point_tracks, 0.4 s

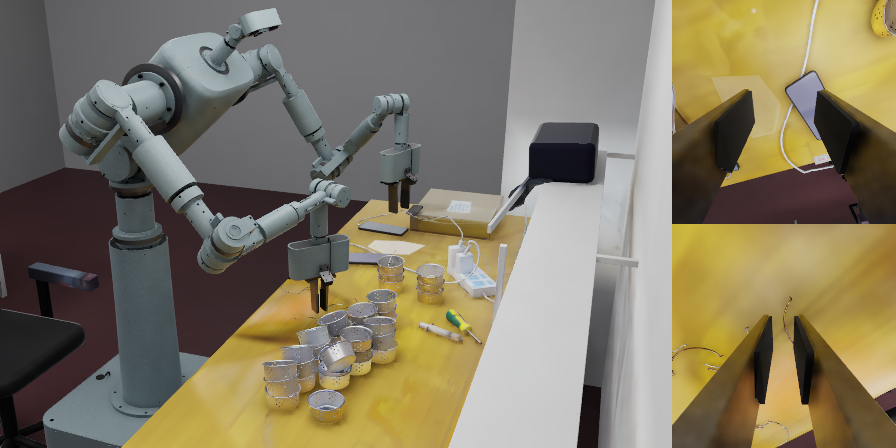R -41 205 1897, 0 94 35, -88 16 -44, 16. L 186 -53 2229, 0 94 34, -64 26 -72, 50. Camera 887, 0 -94 -34
0: (319.2, 261.7, 1.855)
1: (325.9, 304.2, 1.905)
2: (313.0, 307.2, 1.889)
10: (400.3, 166.7, 2.189)
11: (392.1, 208.9, 2.204)
12: (405.9, 203.2, 2.254)

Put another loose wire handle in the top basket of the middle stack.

0: (319.0, 264.2, 1.854)
1: (325.9, 306.7, 1.904)
2: (312.8, 309.8, 1.888)
10: (400.3, 166.8, 2.189)
11: (392.0, 209.0, 2.204)
12: (405.9, 203.3, 2.254)
